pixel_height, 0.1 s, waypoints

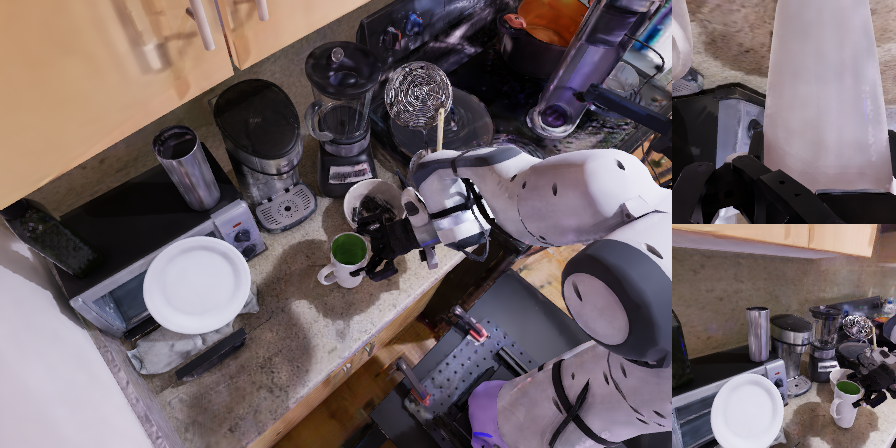R 25 892 378, -85 50 -14, 15 -2 -99, 83. Camera 1006, 0 89 46, 100 0 0

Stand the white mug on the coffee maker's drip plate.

R330232159502522500460
